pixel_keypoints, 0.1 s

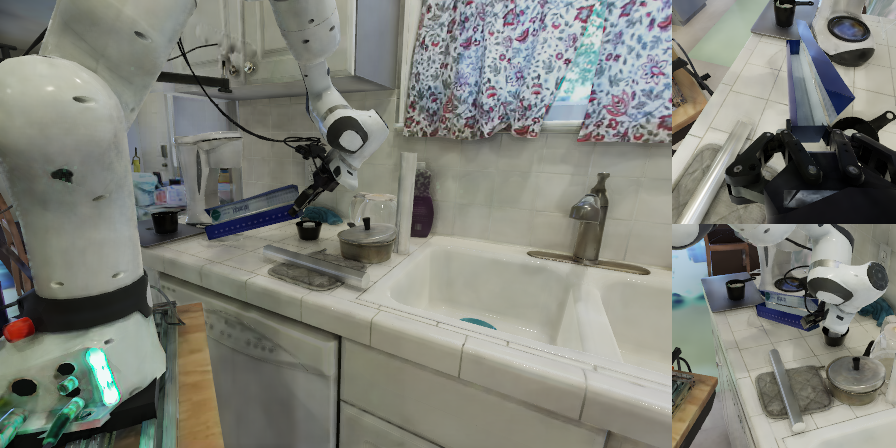R -116 -40 967, -67 65 36, 27 -24 93, 45. Camera 306, 2 -97 -24

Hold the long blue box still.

R490459512464504529467501491
